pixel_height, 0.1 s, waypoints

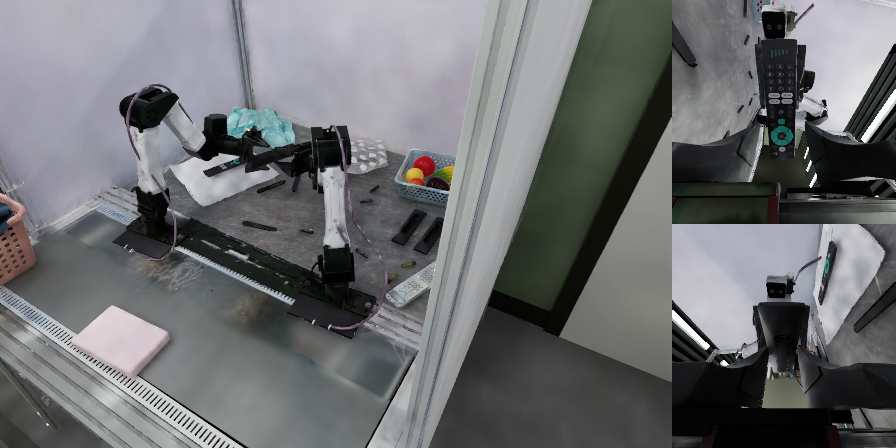R -185 752 1264, -77 1 64, -10 99 -13, 44. L -227 743 1245, 99 8 -14, 10 -99 11, 75. Camera 902, 0 64 77, 100 0 0

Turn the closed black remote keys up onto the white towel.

R280155151500500501456 L266156159499500500425
